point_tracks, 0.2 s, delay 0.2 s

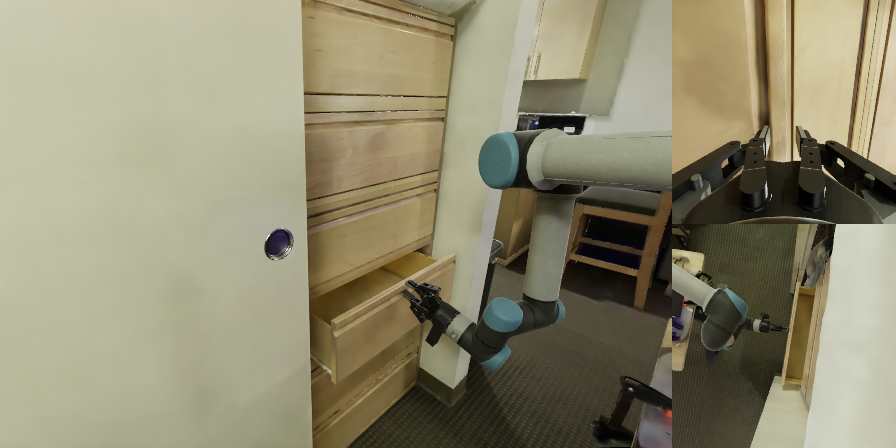R 225 201 993, -65 -49 58, 18 -84 -51, 31. Camera 734, 1 -94 -35
0: (442.5, 315.3, 0.923)
1: (407.1, 295.8, 1.006)
2: (412.1, 283.4, 0.980)

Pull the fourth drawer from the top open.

0: (479.1, 324.0, 0.848)
1: (437.0, 306.3, 0.935)
2: (441.3, 292.2, 0.912)
